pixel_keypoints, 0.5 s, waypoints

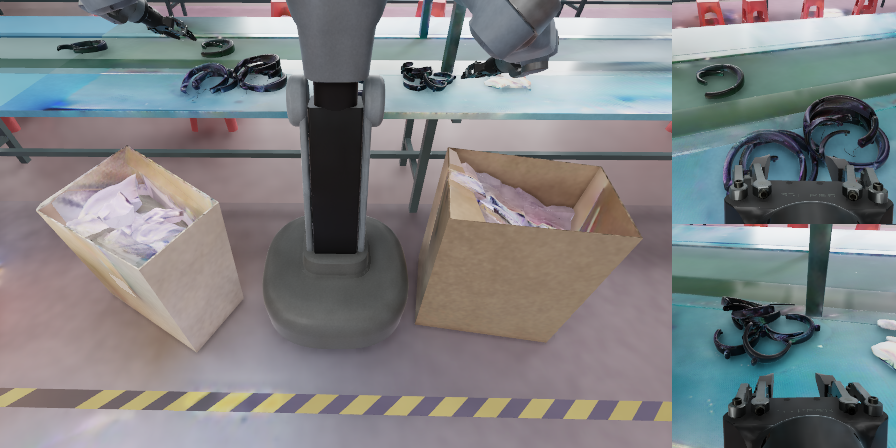R 431 -476 1124, -17 -16 97, 98 -13 15, 46. L -465 -576 1079, 30 -9 95, 94 22 -28, 61. Camera 554, 0 -71 -71

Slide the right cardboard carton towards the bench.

R656327381625340399644344395 L310275454348306468327303459
